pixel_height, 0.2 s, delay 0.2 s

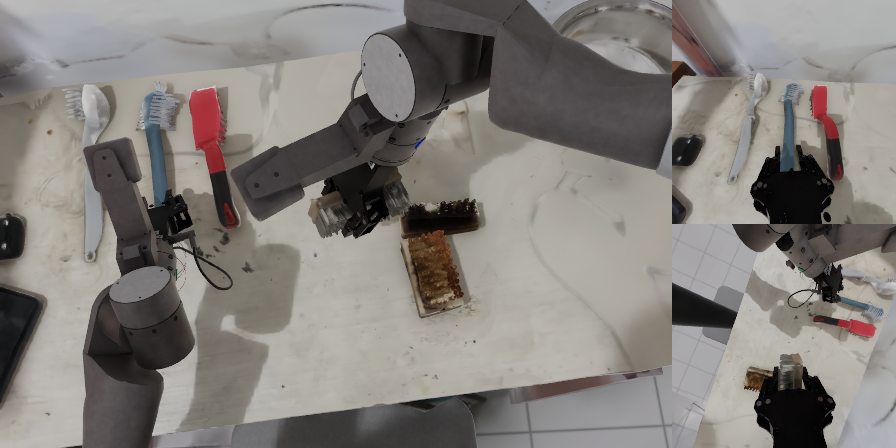R -14 682 238, -27 96 -12, -45 -1 89, 41. L -257 808 293, -20 67 71, 97 1 26, 28. Camera 850, -3 95 31, 100 3 0

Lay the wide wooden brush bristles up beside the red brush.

R304177191491517513459 L156199080512498495536
